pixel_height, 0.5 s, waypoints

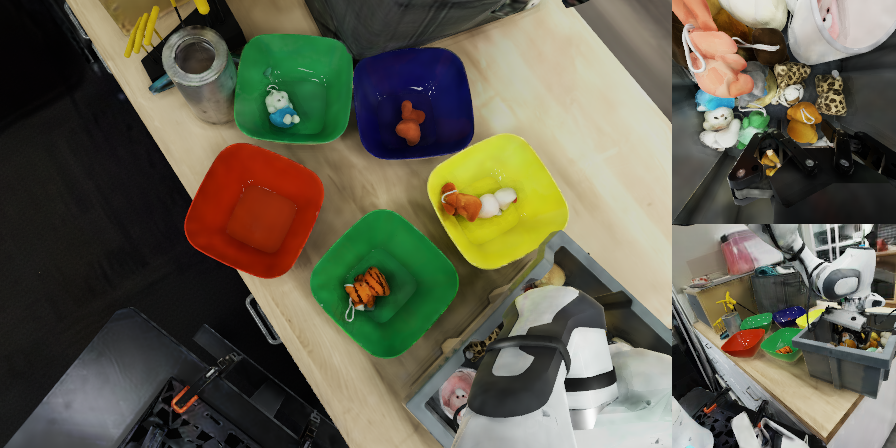R 309 823 -48, -10 99 10, -57 -14 81, 71. Camera 863, 0 98 19, 100 0 0

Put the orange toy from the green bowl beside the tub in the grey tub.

R576363200499499499499
